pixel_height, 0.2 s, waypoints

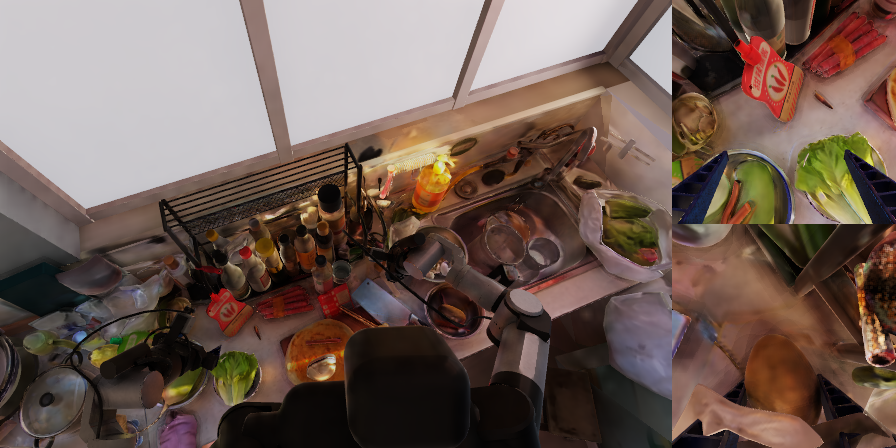R 151 1178 454, -34 90 25, 23 -18 96, 58. L -372 1000 177, 17 84 52, 94 2 -35, 103. Camera 1202, -1 89 46, 100 2 0

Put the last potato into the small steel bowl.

R386265023500501499459
